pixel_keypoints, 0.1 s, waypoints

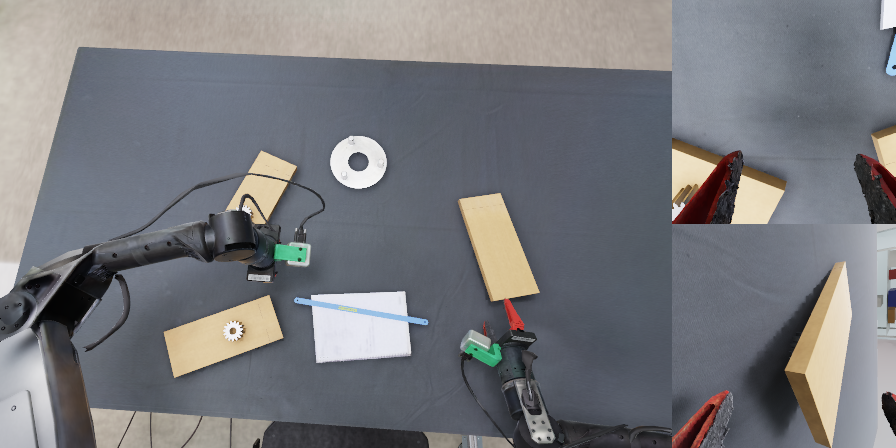R 331 186 768, 2 -69 72, 20 -70 -68, 79. L -130 69 786, 12 23 97, -8 97 -22, 59. Camera 872, -1 -24 -97

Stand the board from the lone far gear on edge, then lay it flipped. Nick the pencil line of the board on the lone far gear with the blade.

R686728508656656506681620494 L427552505441595504447534506
